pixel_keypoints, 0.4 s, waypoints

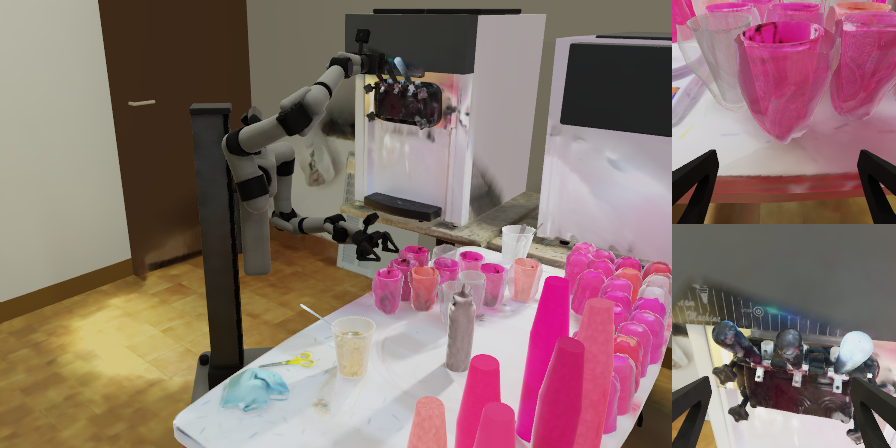R 129 -556 2027, 47 -31 83, 88 17 -44, 89. L 167 98 1931, 69 41 -59, -71 26 -65, 89. Base. Camera 824, 0 -94 -34

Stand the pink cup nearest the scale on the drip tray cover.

R522263500523257500552260500 L527531496 B500500500
